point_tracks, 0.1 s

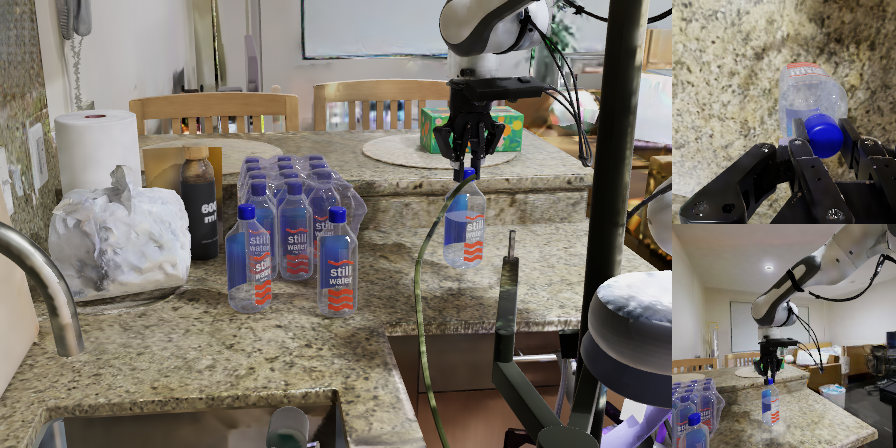R 233 -90 1363, 1 95 31, -91 14 -38, 30. Camera 547, 0 -95 -32
0: (469.7, 106.2, 1.325)
1: (478.5, 171.9, 1.372)
2: (454.8, 175.0, 1.353)

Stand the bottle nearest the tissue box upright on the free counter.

0: (492.8, 101.8, 1.324)
1: (493.5, 168.8, 1.365)
2: (484.1, 169.9, 1.357)
